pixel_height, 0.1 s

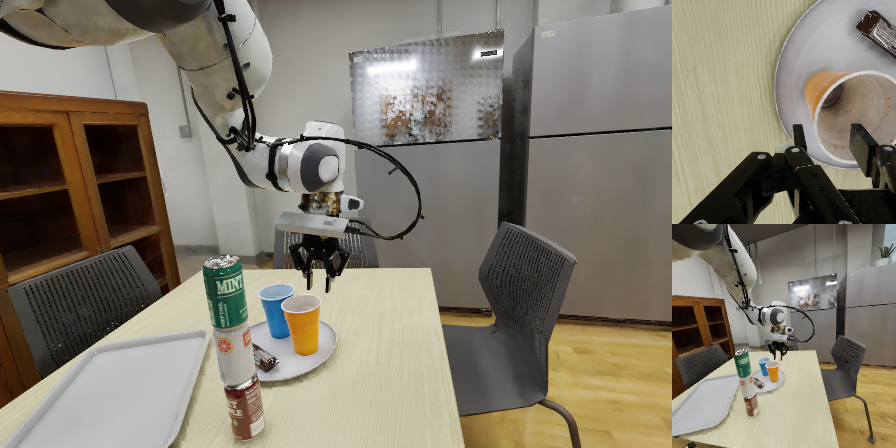R -64 316 735, -12 99 2, -96 -13 25, 38. Camera 485, -2 24 97, 100 8 0

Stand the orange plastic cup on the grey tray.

R319298139501500499501
